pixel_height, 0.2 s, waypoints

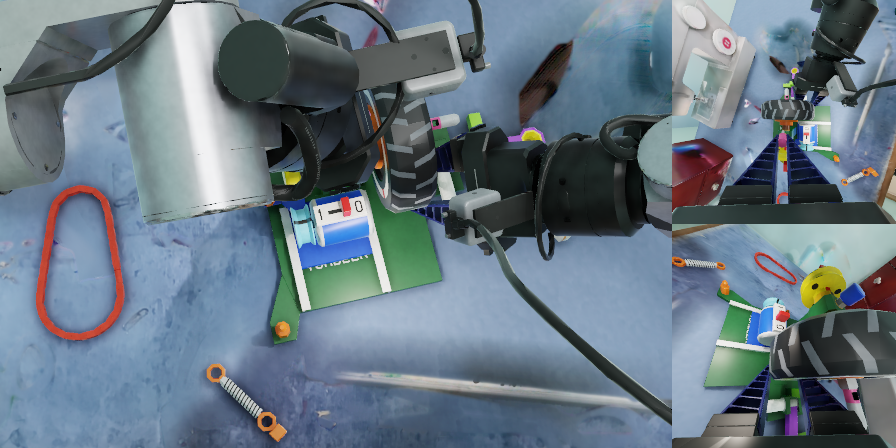R 97 786 258, -81 57 14, -20 -49 85, 37. L 38 603 262, 41 85 34, 26 25 -93, 13. Camera 858, 2 96 27, 100 -3 0

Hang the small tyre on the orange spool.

R408191066500500500463 L363114255500500500487
